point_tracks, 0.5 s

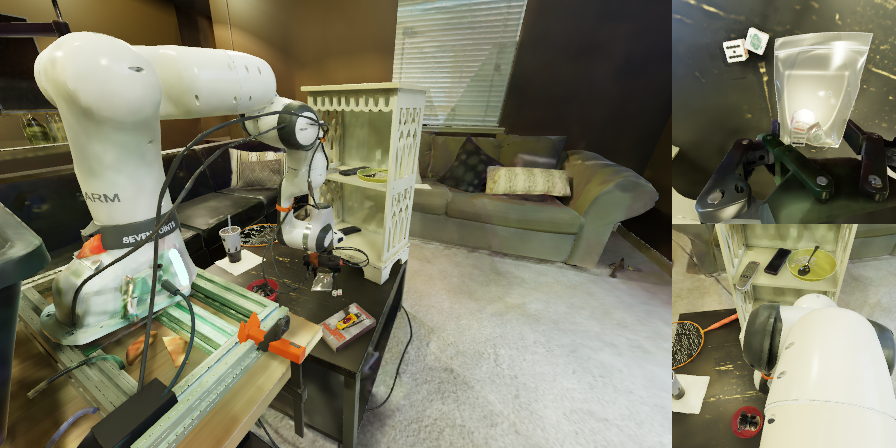R -48 222 1115, 2 83 55, -99 -5 10, 69. Camera 674, 0 -91 -41
0: (323.4, 255.1, 1.049)
1: (335.1, 278.0, 1.111)
2: (314.1, 276.6, 1.119)

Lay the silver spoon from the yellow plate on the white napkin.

0: (323.8, 255.7, 1.066)
1: (335.2, 278.1, 1.128)
2: (315.0, 276.8, 1.137)
